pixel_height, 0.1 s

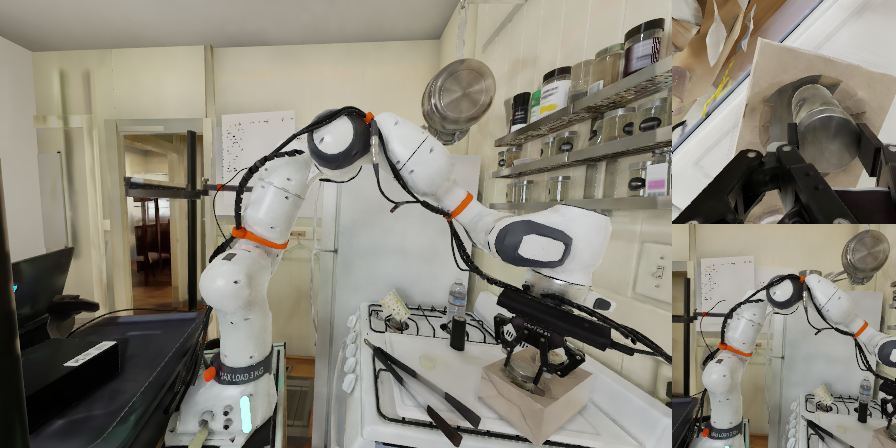R 410 326 427, -11 99 11, -64 -15 76, 44. Camera 483, 0 8 100, 100 -5 0

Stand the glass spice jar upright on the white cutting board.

R524368165500500500459
